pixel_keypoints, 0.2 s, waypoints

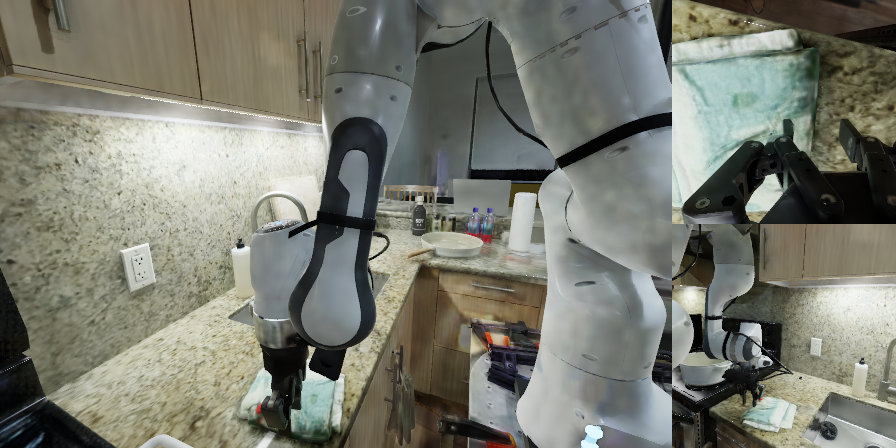R -79 334 491, 3 97 24, -21 24 -95, 45. Camera 488, -2 -97 -24

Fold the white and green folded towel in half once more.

R449706505460771500448818511
